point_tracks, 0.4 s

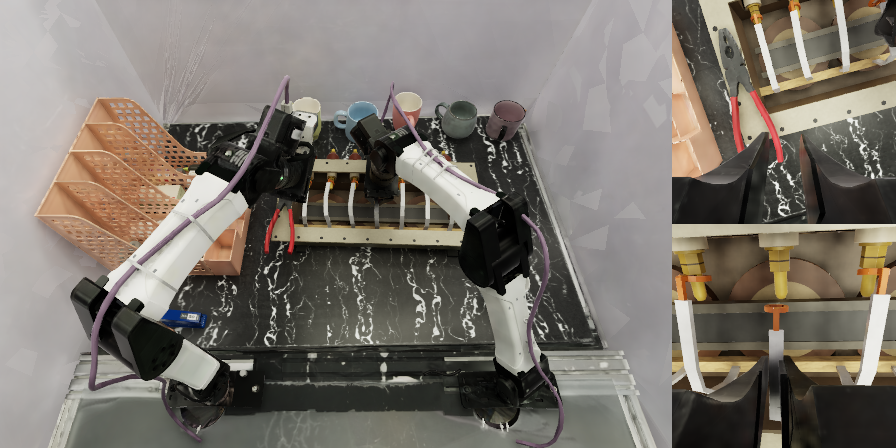R 100 -63 902, 2 14 99, 99 10 -3, 10. L -77 -71 739, 21 -15 97, 95 25 -17, 22. Camera 847, -2 -51 -86
0: (382.0, 186.4, 0.783)
1: (370.8, 197.8, 0.902)
2: (382.9, 198.9, 0.901)
10: (275.7, 192.3, 0.623)
11: (307.4, 190.9, 0.736)
12: (288.0, 186.1, 0.743)

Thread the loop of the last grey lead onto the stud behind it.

0: (383.7, 185.4, 0.785)
1: (375.1, 200.4, 0.903)
2: (383.3, 200.7, 0.902)
10: (275.8, 192.4, 0.623)
11: (307.9, 191.1, 0.736)
12: (287.7, 186.1, 0.743)
